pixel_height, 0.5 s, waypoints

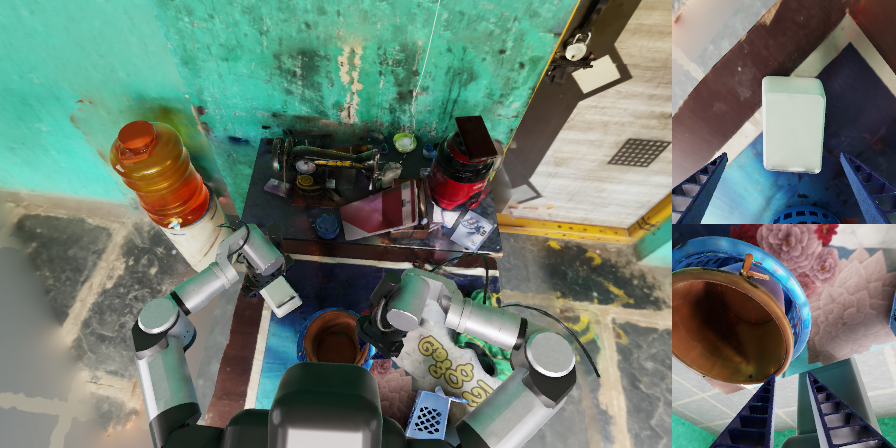R 66 1068 232, -24 96 -12, 79 13 -59, 31. L -214 1154 455, -8 99 11, 77 -1 64, 103. Camera 1274, -1 87 50, 100 1 0

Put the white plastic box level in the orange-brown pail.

R367352206500500500501 L279290070512503510501
